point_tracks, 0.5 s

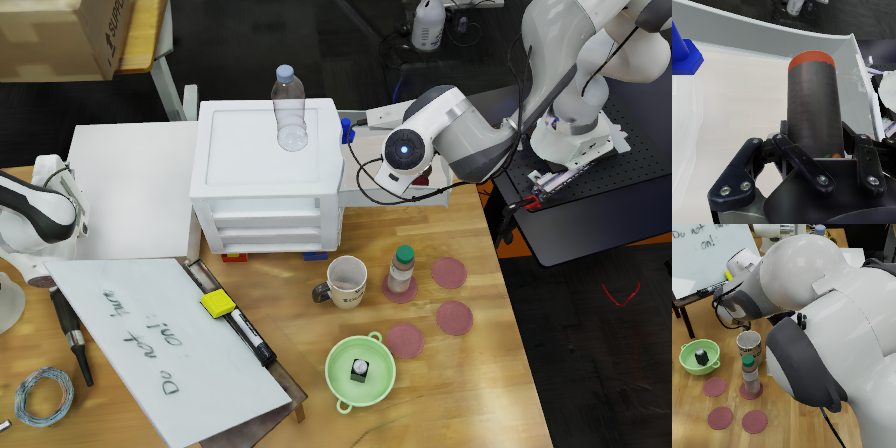R 183 -158 1251, 19 -10 98, 96 -18 -21, 58. Camera 1255, 0 -52 -86
0: (413.5, 153.3, 1.134)
1: (399.6, 158.0, 1.259)
2: (433.7, 150.9, 1.243)

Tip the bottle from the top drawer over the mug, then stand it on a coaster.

0: (417.7, 135.2, 1.083)
1: (412.2, 140.1, 1.204)
2: (429.6, 136.3, 1.196)
